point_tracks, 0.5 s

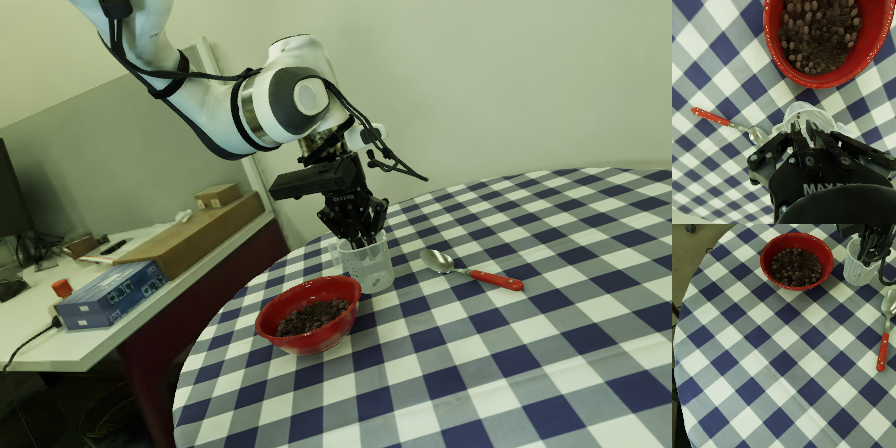R 51 47 758, 32 90 29, -79 8 61, 18. Camera 348, -32 -90 -30
0: (343.8, 185.0, 0.724)
1: (376.5, 251.9, 0.747)
2: (357.2, 253.0, 0.770)

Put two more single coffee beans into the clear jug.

0: (343.3, 185.3, 0.726)
1: (375.7, 251.8, 0.751)
2: (356.1, 253.0, 0.773)
